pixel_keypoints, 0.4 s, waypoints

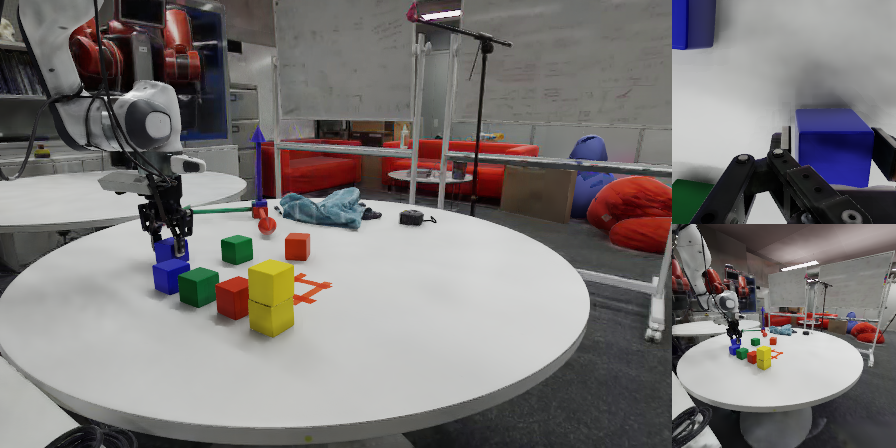R -362 57 896, -1 97 24, -90 -12 43, 60. Camera 322, 0 -96 -26

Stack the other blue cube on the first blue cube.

R332460509342542524333539499
